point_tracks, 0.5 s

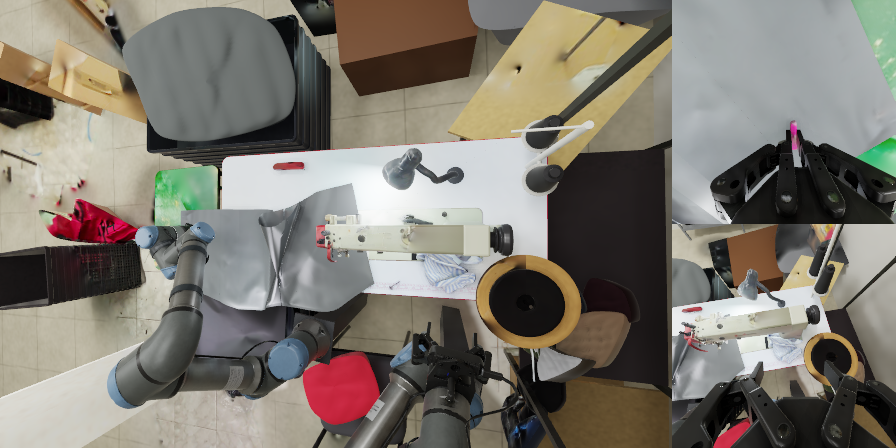R 249 229 718, 33 -46 82, 94 16 -29, 87. L -526 44 1376, 30 1 95, -78 -58 25, 10. Camera 1175, -29 -1 -96
0: (448.6, 376.7, 0.619)
1: (425.9, 323.9, 0.733)
2: (478.0, 336.4, 0.702)
10: (187.8, 235.4, 1.261)
11: (206.3, 232.5, 1.380)
12: (211.3, 236.8, 1.372)

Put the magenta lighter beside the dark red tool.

10: (183.6, 235.6, 1.240)
11: (203.8, 233.2, 1.357)
12: (206.8, 236.6, 1.352)
